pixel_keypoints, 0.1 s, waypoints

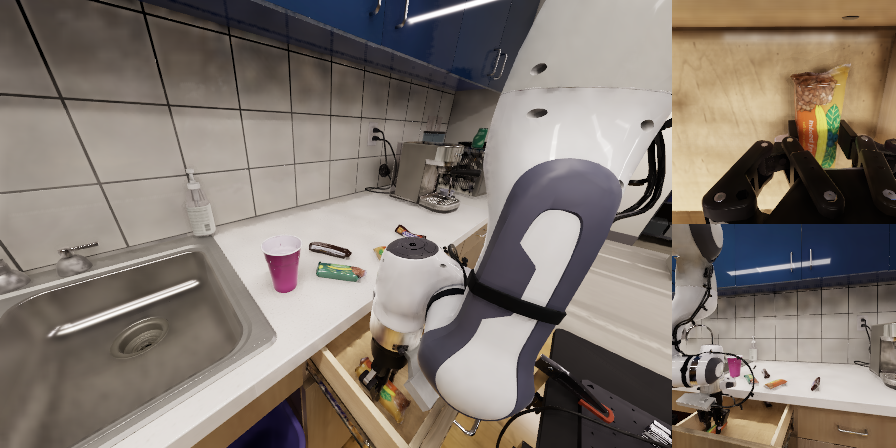R 98 343 450, -4 91 42, -76 25 -60, 43. Camera 553, 3 -91 -42

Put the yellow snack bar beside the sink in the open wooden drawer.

R554685501549736474543747529
